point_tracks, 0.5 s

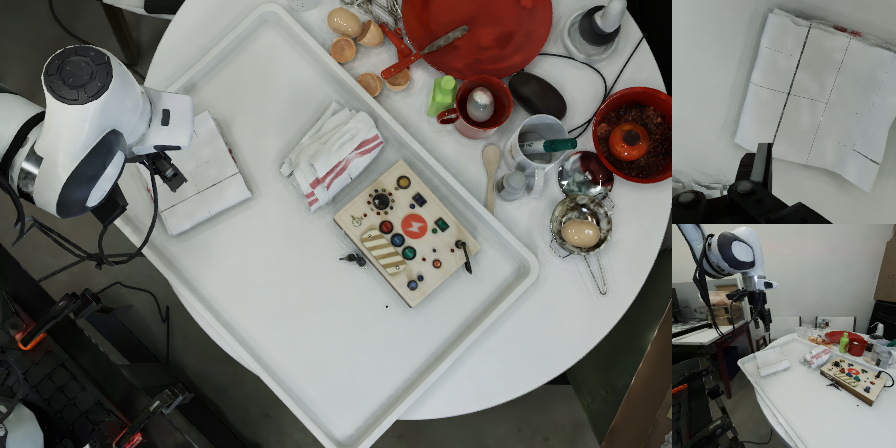R -259 -94 1142, -1 17 98, -69 -71 12, 88. Camera 1312, 0 -17 -99
0: (133.6, 134.2, 1.024)
1: (179.2, 184.8, 1.135)
2: (128.8, 131.6, 1.148)

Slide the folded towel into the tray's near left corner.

done
